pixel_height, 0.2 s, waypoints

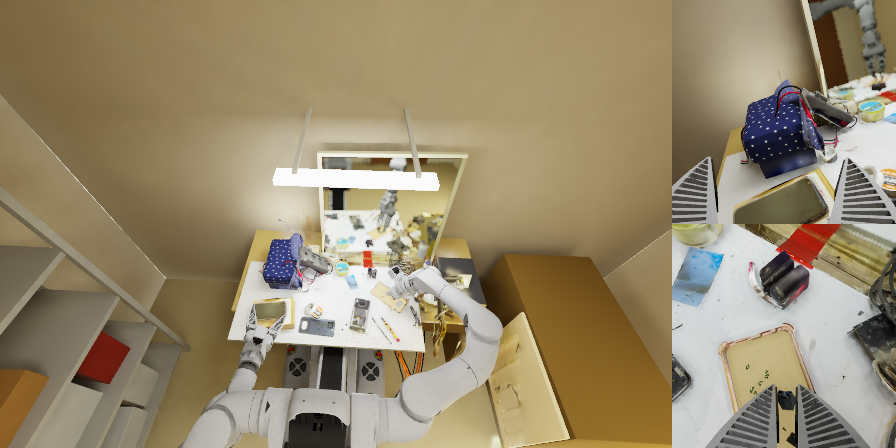R 250 1290 669, -20 92 33, 85 0 52, 17. L -276 1087 482, 7 34 94, 94 29 -18, 119. Camera 1313, -1 76 65, 100 1 0

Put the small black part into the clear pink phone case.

R389292022500500500509
